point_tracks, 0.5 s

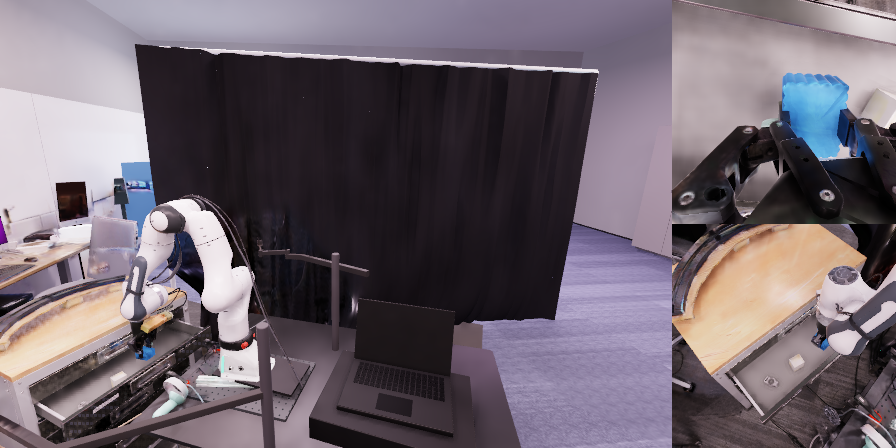R -826 556 1395, 1 97 23, -24 23 -94, 36. Camera 755, 0 -97 -24
0: (141.3, 327.5, 1.367)
1: (150.4, 348.5, 1.422)
2: (140.1, 356.3, 1.369)

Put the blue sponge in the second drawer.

0: (139.5, 336.6, 1.379)
1: (145.6, 359.6, 1.416)
2: (141.8, 362.5, 1.398)
